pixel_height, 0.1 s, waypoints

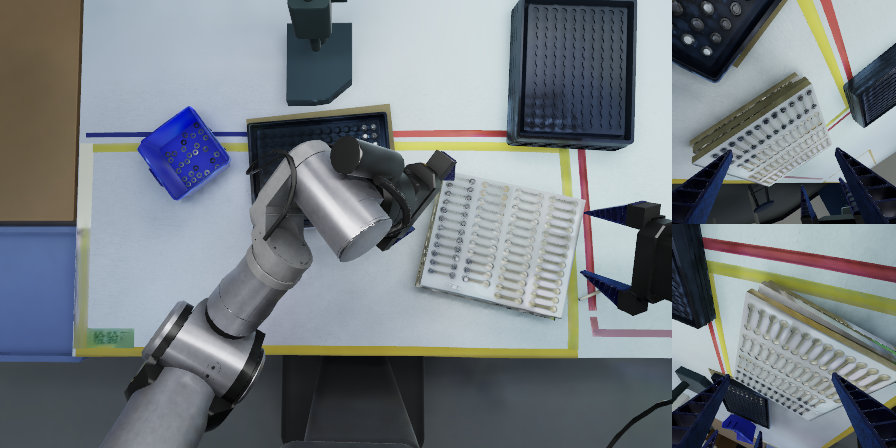R 400 633 -6, -30 91 30, 13 35 -93, 103. L 137 627 62, 52 85 9, 53 -40 74, 103. Camera 765, -3 100 4, 100 3 0

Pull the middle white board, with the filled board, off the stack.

R595254118482517509500 L433211120482485505500
